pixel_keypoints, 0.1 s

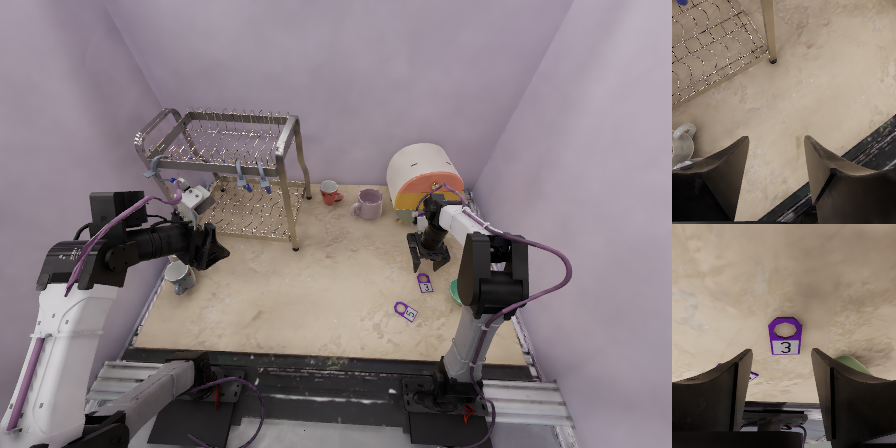R 286 138 848, 0 58 82, 100 -5 3, 59. L -271 48 600, 51 -13 85, 79 47 -40, 55. Camera 801, -1 -63 -78

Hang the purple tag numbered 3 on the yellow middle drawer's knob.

R602543481578575476605572478 L326550500391543502373520498
